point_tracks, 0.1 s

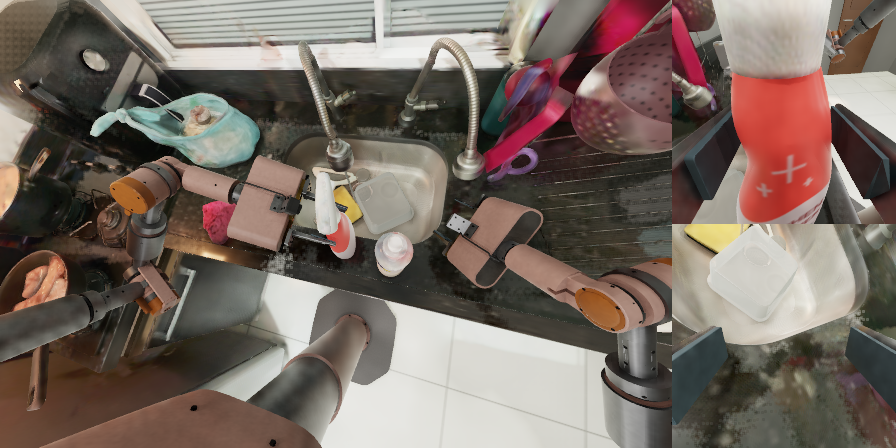R 254 -12 525, -13 -35 93, 45 -85 -26, 78. L -3 1 403, 95 31 0, -31 94 -17, 55. Camera 752, -20 -25 -95
0: (490.2, 241.1, 0.414)
1: (438.1, 237.1, 0.538)
2: (463.5, 199.2, 0.513)
10: (267.2, 202.9, 0.403)
11: (327.3, 245.8, 0.397)
12: (340.8, 204.4, 0.410)

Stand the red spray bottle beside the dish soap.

0: (490.2, 241.2, 0.414)
1: (438.2, 237.2, 0.538)
2: (463.5, 199.2, 0.513)
10: (268.8, 211.0, 0.410)
11: (329.4, 246.9, 0.394)
12: (339.2, 218.0, 0.403)
